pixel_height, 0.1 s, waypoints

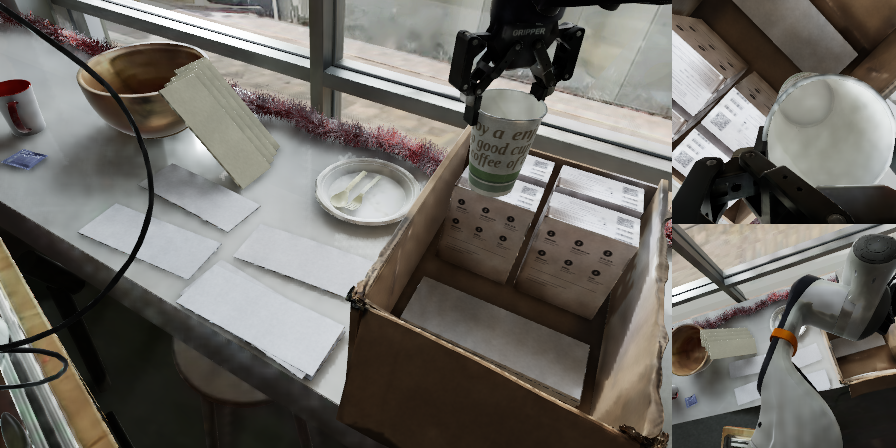R 207 271 492, 3 100 -9, -97 1 -25, 80. Camera 603, 2 68 74, 100 -2 0

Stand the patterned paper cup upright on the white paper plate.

R474098335502518502501
